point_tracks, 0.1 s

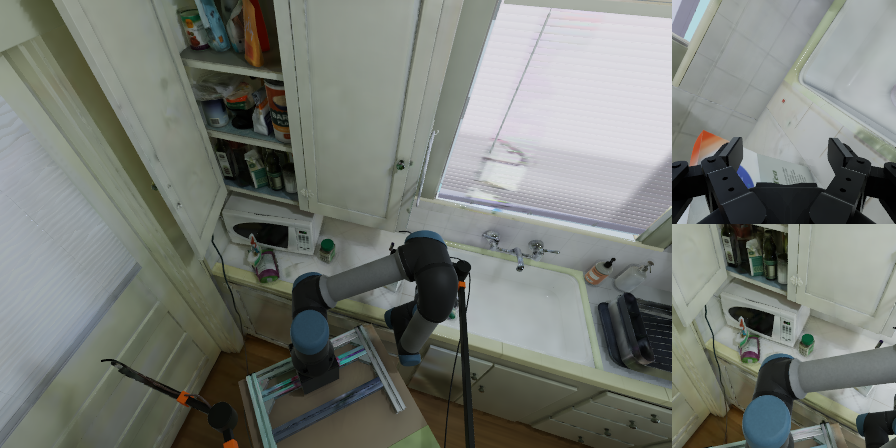R 399 234 1465, 27 -33 90, 40 89 21, 75. Camera 1433, 0 -66 -75
0: (424.6, 290.1, 1.356)
1: (421.6, 267.2, 1.455)
2: (428.9, 285.3, 1.475)

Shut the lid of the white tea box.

0: (420.5, 288.5, 1.334)
1: (417.6, 264.3, 1.429)
2: (425.8, 282.1, 1.452)
